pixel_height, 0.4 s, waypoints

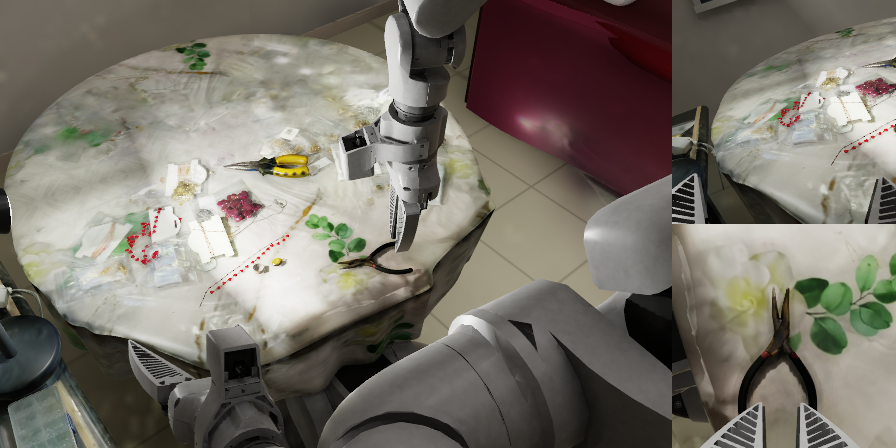R 97 725 687, -1 100 0, -19 -1 98, 22. L -183 670 459, -44 39 81, 89 26 36, 119. Camera 772, 0 71 70, 100 0 0

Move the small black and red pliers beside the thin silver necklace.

R394248030499502499559 L187342102500500500499
